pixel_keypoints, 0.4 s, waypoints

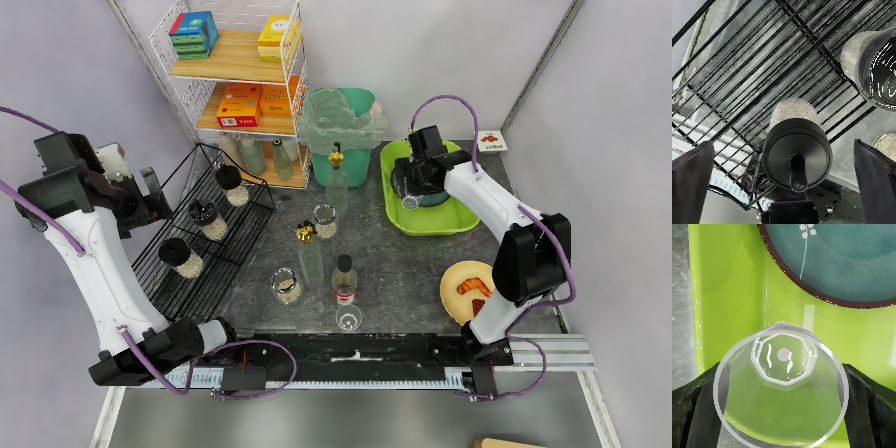R 216 -93 875, -2 -6 100, 100 -9 2, 64. L -389 -5 637, -22 0 98, 90 -39 20, 82. Camera 859, -2 -50 -86

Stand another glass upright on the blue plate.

R580405615571408602585412592 L286496500339482501285512499
